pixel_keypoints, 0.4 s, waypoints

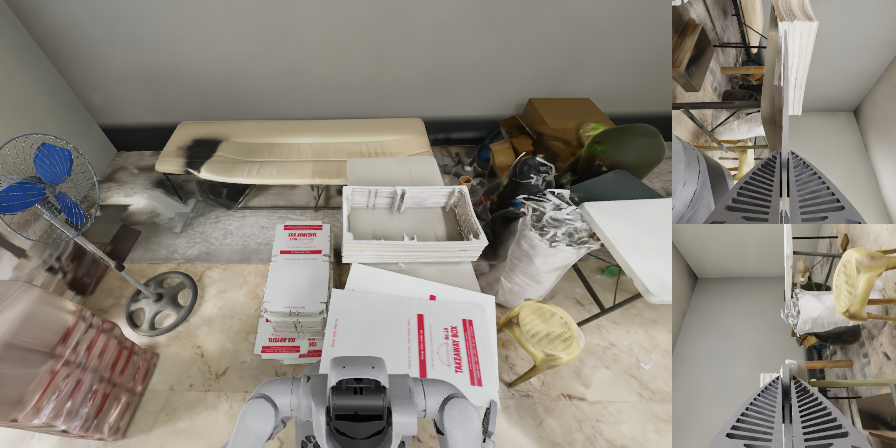R 567 656 1047, 50 -69 53, 3 62 78, 7. L -61 602 1114, 79 -49 36, -3 -62 -78, 7. Camera 1262, -3 -63 -78

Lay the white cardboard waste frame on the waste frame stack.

R651824486658767491656768483 L456782465482745472483746465
